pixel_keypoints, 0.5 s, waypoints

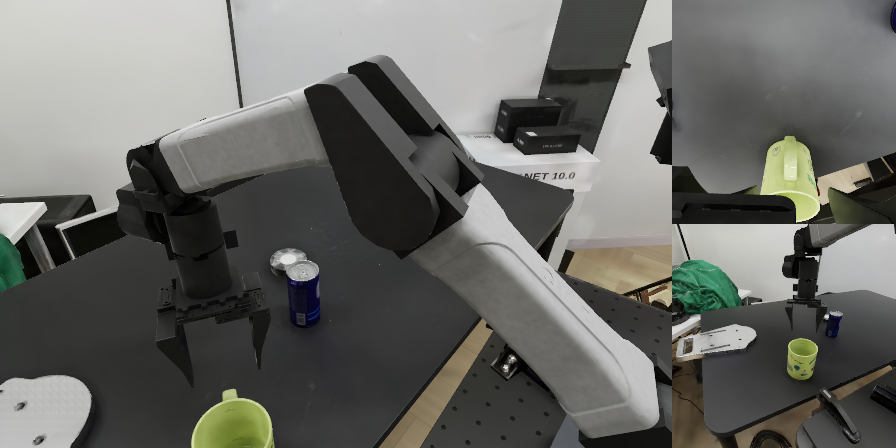R -132 171 504, 7 90 42, 95 -19 26, 74. Camera 540, 0 -83 -55

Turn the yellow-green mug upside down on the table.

R372586529351729521426703514
